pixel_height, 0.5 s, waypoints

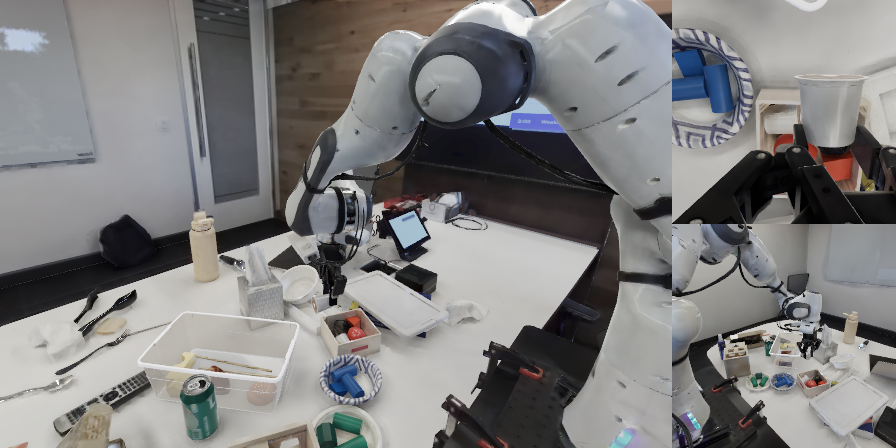R -2 489 766, -2 100 -2, -39 1 92, 38. Camera 657, 1 35 94, 100 -3 0

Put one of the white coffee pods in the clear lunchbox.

R251324159502480497462
